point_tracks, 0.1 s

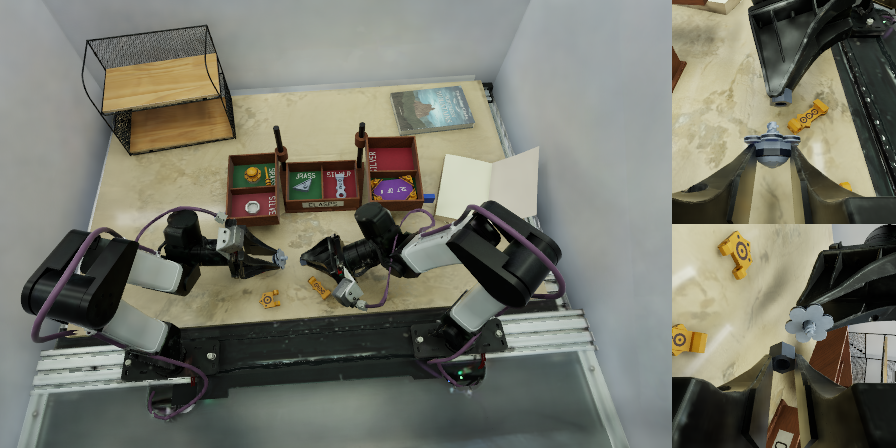R -60 83 884, -91 37 20, -40 -62 -67, 20. L -136 76 883, 99 0 12, 6 87 -48, 28. Camera 902, -1 -47 -88
0: (358.8, 241.7, 0.860)
1: (312.8, 266.3, 0.897)
2: (304.8, 256.3, 0.871)
10: (218.2, 259.3, 0.868)
11: (274.0, 268.5, 0.872)
12: (274.3, 248.7, 0.895)

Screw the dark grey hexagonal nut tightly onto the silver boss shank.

0: (355.1, 236.3, 0.852)
1: (305.5, 257.9, 0.878)
2: (301.8, 252.9, 0.863)
10: (218.2, 259.3, 0.868)
11: (274.1, 262.8, 0.878)
12: (274.2, 254.4, 0.888)
